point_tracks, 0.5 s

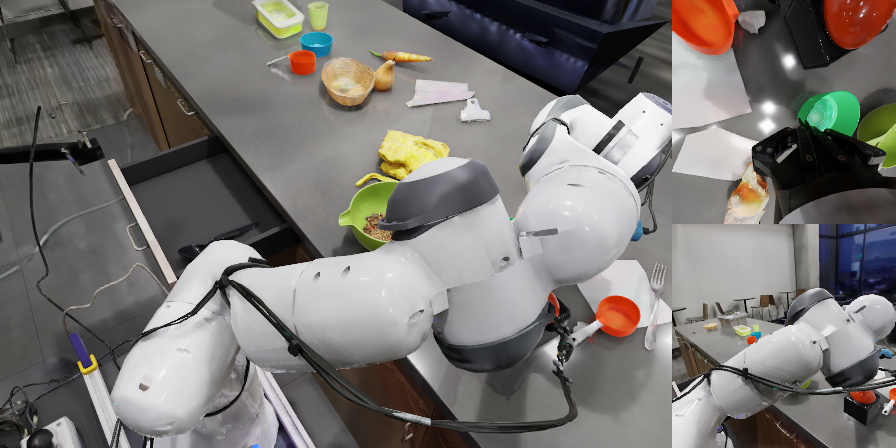R 403 38 955, -26 64 72, -96 -20 -17, 4. Camera 787, 0 -69 -72
0: (570.6, 203.2, 0.868)
1: (539.1, 243.8, 0.957)
2: (528.7, 241.5, 0.953)

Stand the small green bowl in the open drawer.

0: (568.0, 167.4, 0.816)
1: (533.7, 215.0, 0.901)
2: (524.3, 212.7, 0.898)
